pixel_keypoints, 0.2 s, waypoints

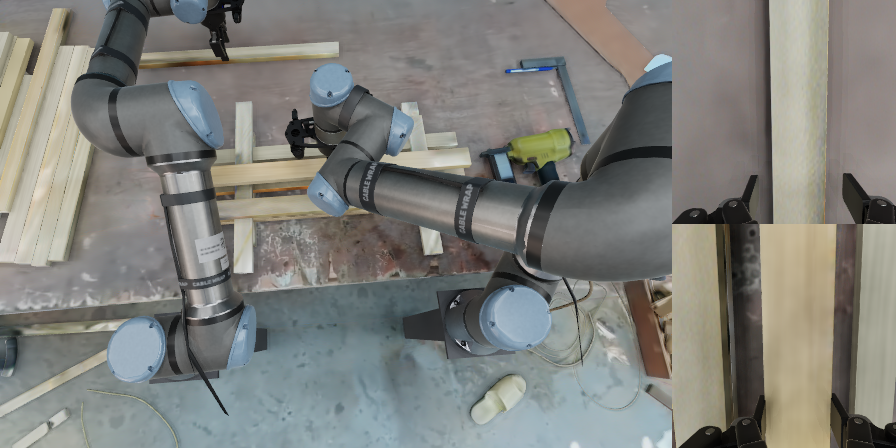R -5 -147 890, 1 30 95, -8 -95 30, 51. L -342 -539 1078, 1 30 96, 6 95 -30, 69. Camera 895, -1 -30 -95

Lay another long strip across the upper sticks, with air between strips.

R497384521498426525498411511 L379199518392263518393233515
